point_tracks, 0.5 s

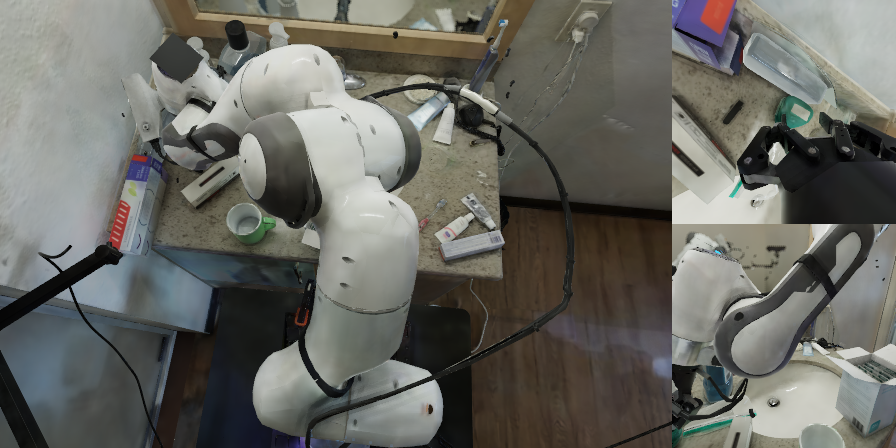R -375 -261 985, -33 3 94, -30 -95 -7, 61. Camera 909, 1 -33 -94
0: (182.7, 102.9, 0.872)
1: (189.4, 134.3, 0.988)
2: (178.6, 102.3, 0.982)

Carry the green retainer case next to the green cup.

0: (172.6, 91.9, 0.870)
1: (177.5, 138.1, 0.971)
2: (180.1, 97.9, 0.995)
